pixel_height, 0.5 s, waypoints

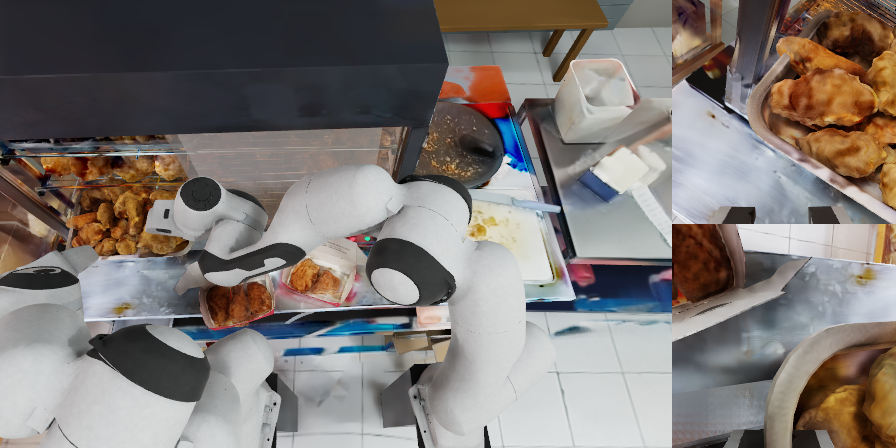R -342 880 425, -37 92 15, -93 -37 -4, 10. L -574 829 307, -5 83 56, 81 -29 51, 23. Camera 1100, 1 89 46, 100 -1 0

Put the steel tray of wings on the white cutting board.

R192236220500500500490 L031262282459546498502
